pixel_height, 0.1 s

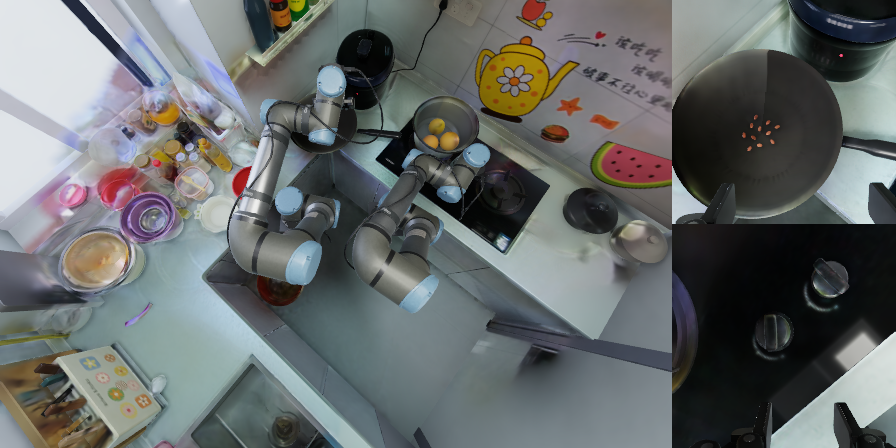R 442 1039 458, 7 99 13, 12 12 -99, 45. L -25 825 673, 1 88 48, 100 -1 -1, 87. Camera 1161, -2 97 26, 100 2 0

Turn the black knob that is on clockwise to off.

R444182110499499500487 L334108336500500500500
